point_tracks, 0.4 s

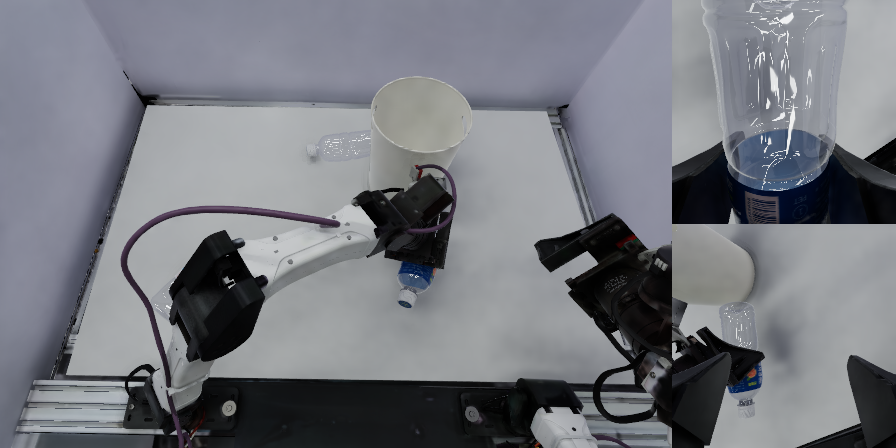R 338 61 567, 16 -43 89, 72 66 19, 93. L 172 67 755, 48 17 86, 86 13 -50, 56. Camera 799, 1 -47 -88
0: (603.5, 318.9, 0.460)
1: (542.4, 240.4, 0.556)
2: (589.2, 290.1, 0.578)
10: (403.9, 251.8, 0.652)
11: (443.3, 261.7, 0.736)
12: (405.5, 255.0, 0.774)

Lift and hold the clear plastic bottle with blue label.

0: (601.0, 316.7, 0.460)
1: (547.7, 247.9, 0.560)
2: (576.7, 280.3, 0.575)
10: (387.5, 241.0, 0.624)
11: (419.0, 255.8, 0.718)
12: (401.1, 260.1, 0.731)
